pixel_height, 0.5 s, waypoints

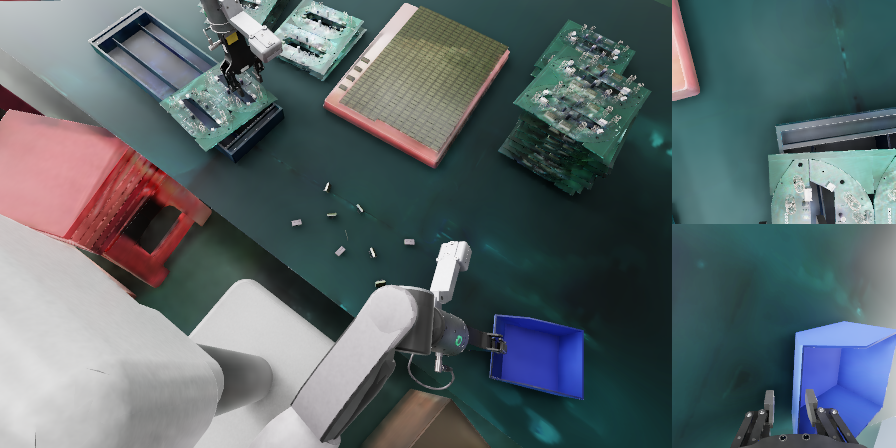R 259 668 38, 65 75 -10, 73 -66 -16, 29. L -194 659 598, 10 99 -11, -72 0 -70, 48. Camera 701, 0 93 37, 100 0 0

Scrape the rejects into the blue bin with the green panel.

R492347022497503501499 L250087028500500500499
